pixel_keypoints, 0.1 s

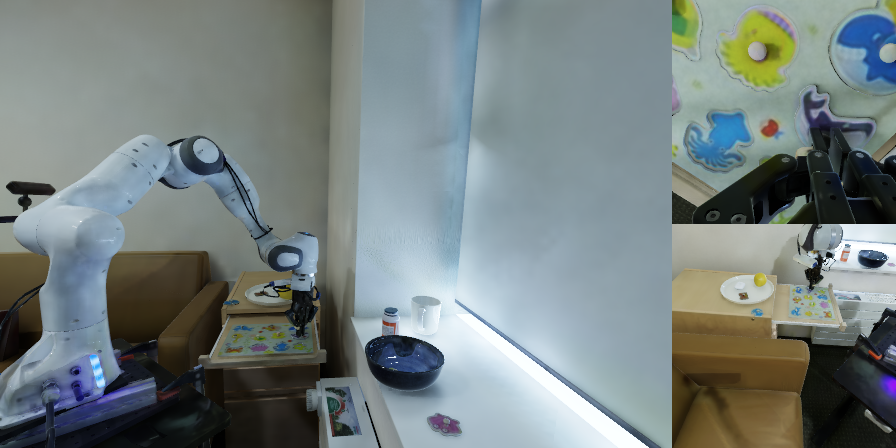R -124 375 1153, -7 99 9, 75 -1 67, 11. Camera 506, 0 -99 -13

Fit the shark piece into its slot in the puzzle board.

R467612500462662503467660497
